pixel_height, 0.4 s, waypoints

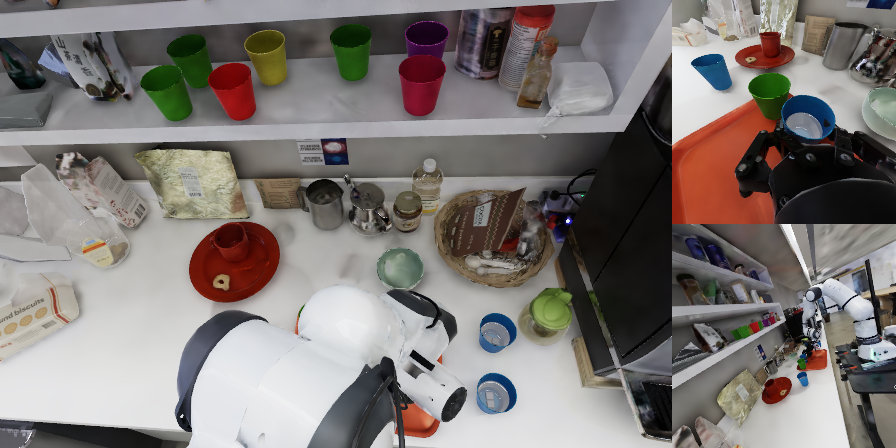R -62 975 380, -54 53 65, 77 0 64, 68. Camera 1029, -9 82 57, 99 11 0

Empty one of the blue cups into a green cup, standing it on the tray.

R353322050502500502461
